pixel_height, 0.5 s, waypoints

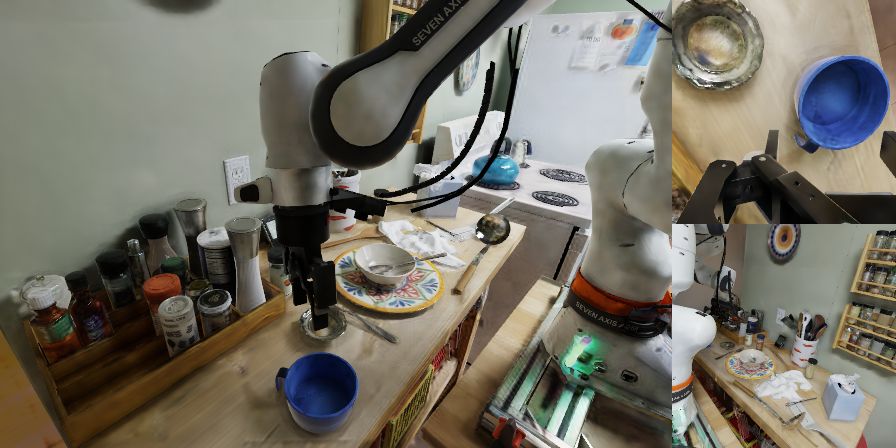R -26 335 372, 9 97 -20, 43 -22 -87, 77. Camera 468, 2 45 90, 100 -4 0

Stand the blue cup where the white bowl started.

R311313130502501499512
